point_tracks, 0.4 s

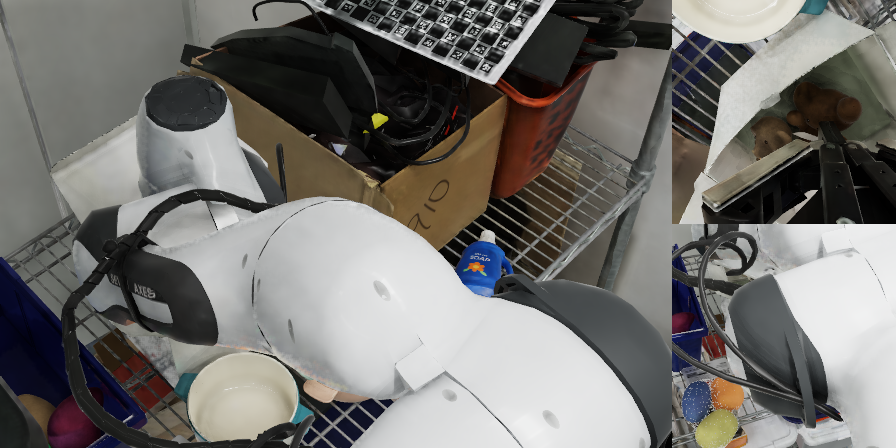R -171 65 1128, -13 49 86, -99 -2 -14, 0. Camera 1030, 0 -65 -76
0: (185.8, 230.1, 1.025)
1: (194.9, 281.3, 1.130)
2: (177.0, 281.1, 1.127)

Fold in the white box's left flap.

0: (163.0, 224.0, 0.997)
1: (170.2, 275.2, 1.102)
2: (151.7, 273.5, 1.099)
